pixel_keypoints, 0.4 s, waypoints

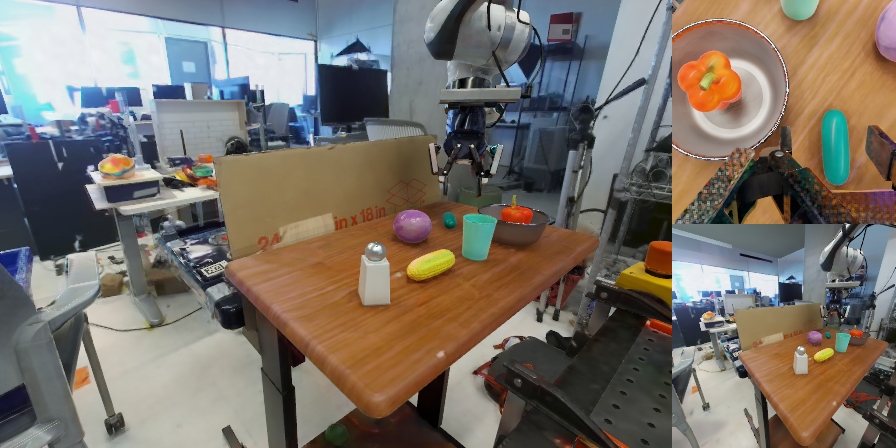R 251 -63 665, -10 99 -9, -97 -7 23, 57. Camera 238, 0 -94 -34

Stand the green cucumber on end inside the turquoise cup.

R618378547635461546594458548
